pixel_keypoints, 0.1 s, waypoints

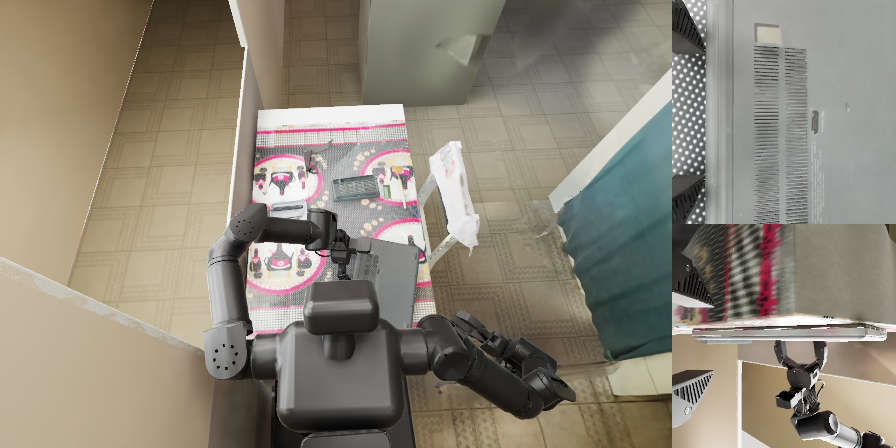R 421 321 1271, -76 -57 30, -1 -46 -89, 60. L 59 168 1386, 27 48 83, -20 87 -44, 104. Camera 1301, -1 -46 -89

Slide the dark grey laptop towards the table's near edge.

R650671500616641503623632496 L529554490533594491538554488
